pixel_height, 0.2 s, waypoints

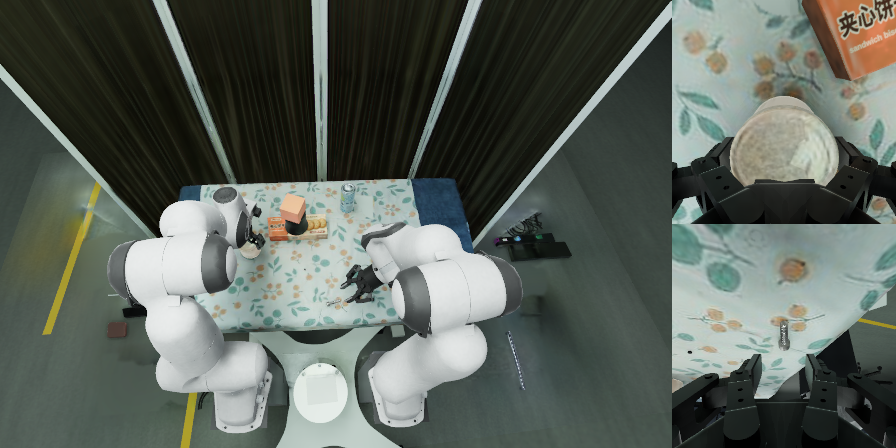R 62 1166 362, -67 71 -23, 33 0 -94, 40. L -304 1181 553, 0 100 0, 95 0 -32, 85. Camera 1238, 2 88 48, 100 -2 0

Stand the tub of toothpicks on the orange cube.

R347293072500500500501 L248243057500500500460
